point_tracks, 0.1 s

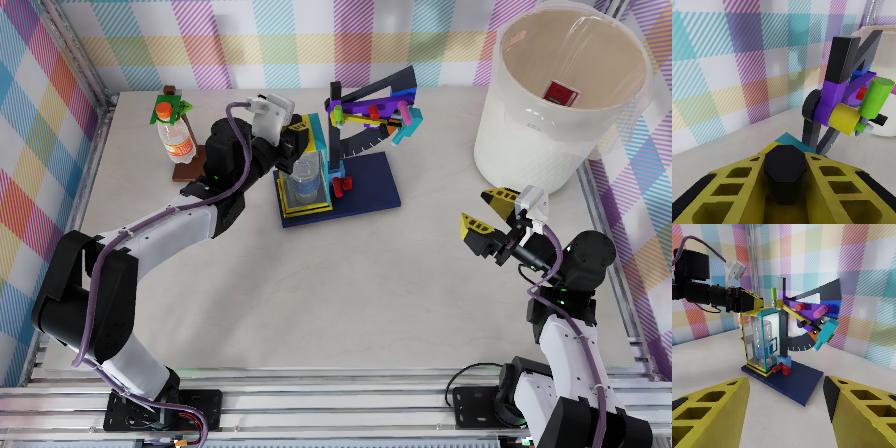R 229 -26 826, -73 -60 32, 68 -63 36, 54. L -71 -181 915, 54 -62 57, 84 46 -29, 24. Camera 948, -1 -50 -87
0: (540.2, 254.1, 0.788)
1: (463.4, 222.6, 0.812)
2: (489.8, 194.2, 0.839)
10: (254.6, 160.6, 0.847)
11: (306.5, 128.7, 0.909)
12: (286.6, 118.8, 0.921)

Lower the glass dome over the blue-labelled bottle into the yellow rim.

0: (540.2, 254.2, 0.786)
1: (463.3, 222.4, 0.811)
2: (490.1, 193.8, 0.837)
10: (254.8, 161.0, 0.850)
11: (301.1, 126.6, 0.915)
12: (292.0, 122.1, 0.921)
